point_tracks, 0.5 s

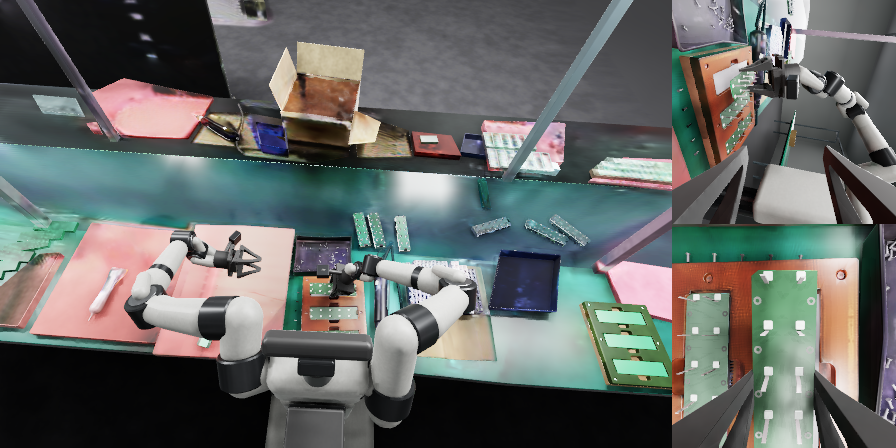R -12 232 1256, -50 56 67, -4 -78 62, 43. L -256 131 1147, 98 15 14, 20 -60 -77, 62. Camera 1235, 3 -56 -83
0: (350.1, 273.4, 1.176)
1: (332.9, 297.1, 1.236)
2: (332.3, 281.2, 1.276)
10: (219.9, 259.3, 1.130)
11: (258.0, 257.5, 1.116)
12: (257.3, 270.4, 1.179)

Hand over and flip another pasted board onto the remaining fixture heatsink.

0: (350.0, 273.4, 1.182)
1: (332.9, 295.8, 1.245)
2: (332.2, 282.7, 1.278)
10: (220.0, 259.3, 1.130)
11: (258.0, 257.5, 1.115)
12: (257.3, 270.4, 1.179)
